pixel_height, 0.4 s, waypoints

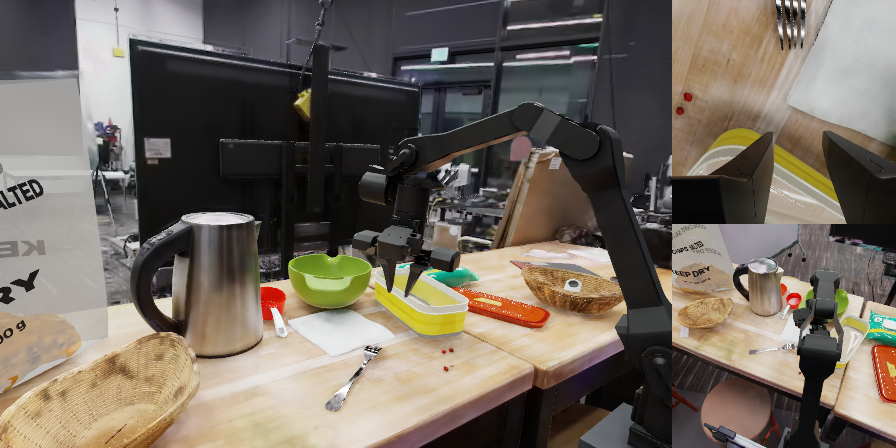R 126 241 707, -7 100 2, -87 -7 49, 28. Camera 339, 1 18 98, 100 -5 0

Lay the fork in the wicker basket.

R361342046493494497499
